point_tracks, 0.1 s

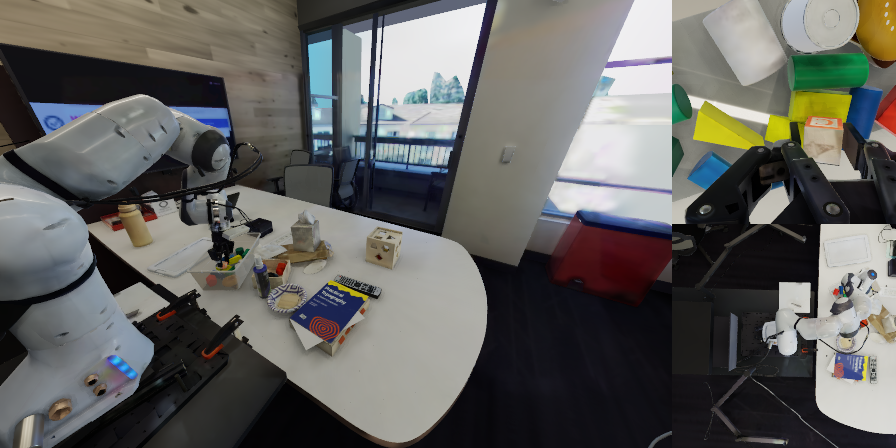R -529 184 1025, -3 96 27, -27 26 -93, 39. Camera 655, -1 -90 -44
0: (220.8, 239.1, 0.992)
1: (228.2, 260.5, 1.053)
2: (218.9, 265.8, 0.998)

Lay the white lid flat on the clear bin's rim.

0: (220.5, 238.7, 0.991)
1: (227.9, 260.2, 1.052)
2: (218.5, 265.5, 0.996)
